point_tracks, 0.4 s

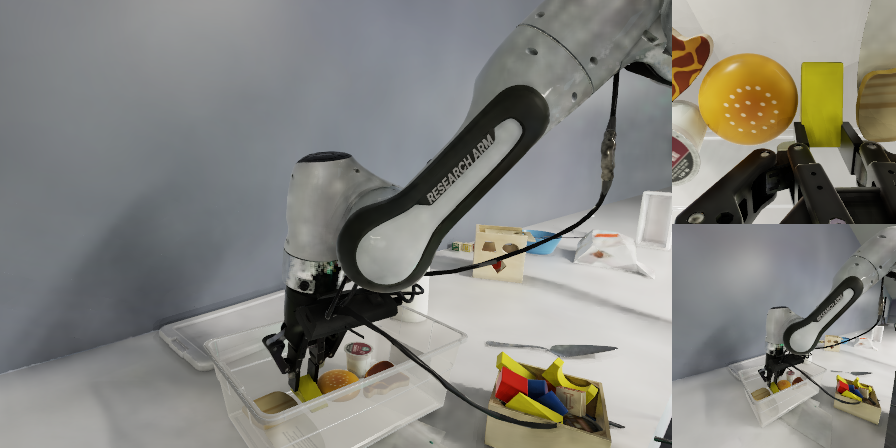R -51 238 607, -12 94 33, -82 9 -56, 28. Camera 381, 2 -98 -19
0: (310.5, 310.5, 0.567)
1: (316.5, 372.7, 0.620)
2: (289.2, 382.5, 0.593)

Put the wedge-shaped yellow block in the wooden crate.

0: (313.2, 286.8, 0.555)
1: (311.3, 355.0, 0.600)
2: (299.8, 358.7, 0.588)
